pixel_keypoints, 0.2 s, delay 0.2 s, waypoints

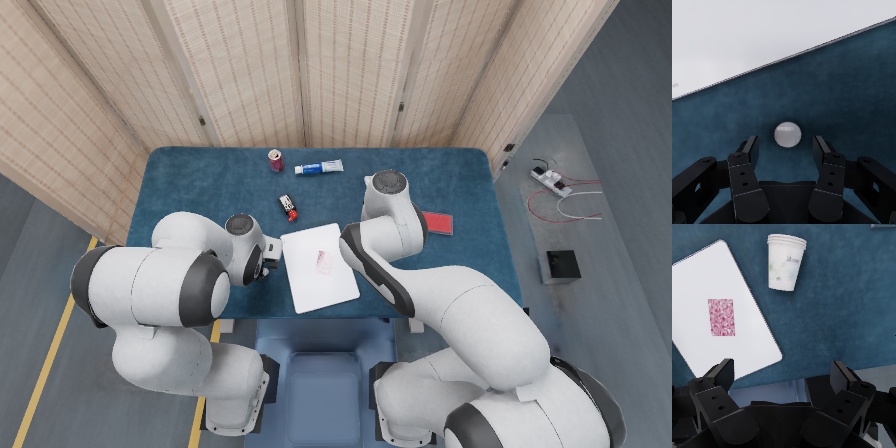R 102 60 1001, -2 45 90, 98 18 -7, 85. L -248 146 1184, -2 44 90, -8 89 -44, 50. Camera 1174, 2 -44 -90

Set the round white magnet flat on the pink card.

R562511490535534491575543491 L420546503425581502428551502
